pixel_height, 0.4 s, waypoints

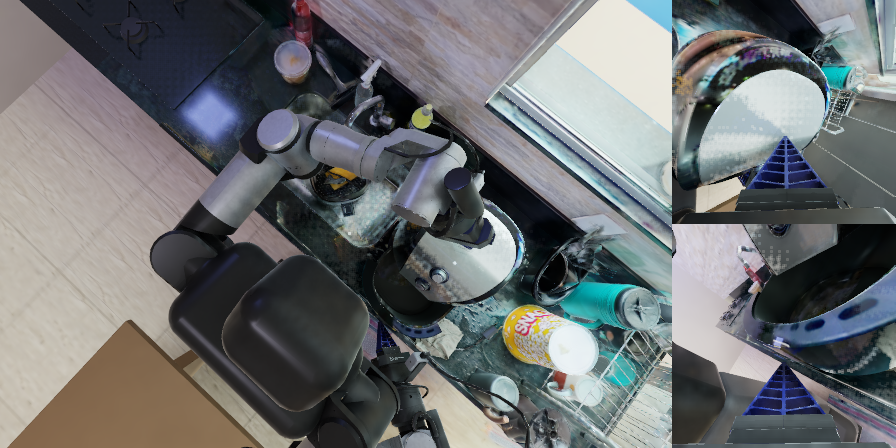R 133 889 -169, -19 39 90, 80 59 -9, 0. L 296 672 38, 57 78 -26, 73 -62 -28, 0. Camera 1153, 1 99 12, 100 -1 0

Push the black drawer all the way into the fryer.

R379322265500500500500 L469245477500500501500
